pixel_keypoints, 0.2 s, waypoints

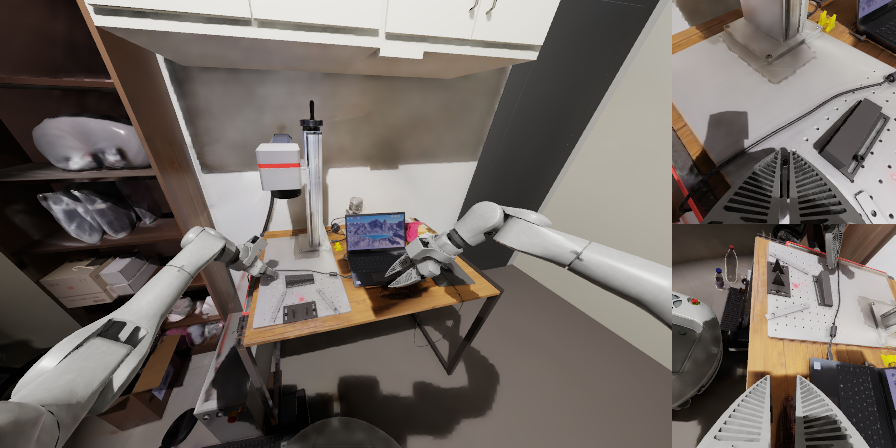R 190 192 661, -55 61 57, -16 -75 65, 27. L -269 213 839, 30 47 83, 84 28 -47, 7. Base. Camera 656, 0 -87 -50

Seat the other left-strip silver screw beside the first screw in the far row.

R582557500556591506554576496 L421561502440574506438572498 B500500500
